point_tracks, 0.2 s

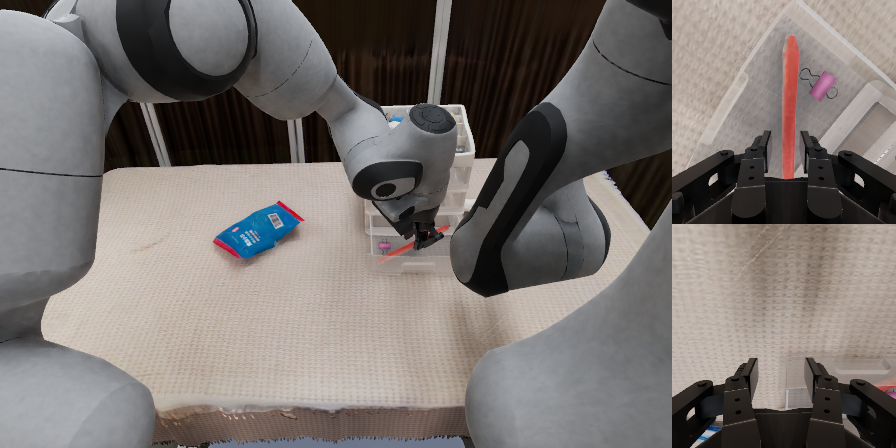R 269 72 794, 4 49 87, -100 1 4, 40. L 164 29 903, 7 57 82, -53 -67 51, 26. Camera 675, -3 -75 -66
0: (499.8, 232.0, 0.689)
1: (497.8, 262.7, 0.792)
2: (464.7, 263.0, 0.795)
10: (419.4, 202.9, 0.804)
11: (407.3, 230.2, 0.914)
12: (421.0, 245.2, 0.891)

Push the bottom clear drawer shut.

0: (499.9, 231.9, 0.689)
1: (497.8, 262.6, 0.792)
2: (464.7, 262.9, 0.795)
10: (413.7, 182.2, 0.755)
11: (400.6, 214.3, 0.864)
12: (415.0, 229.7, 0.841)
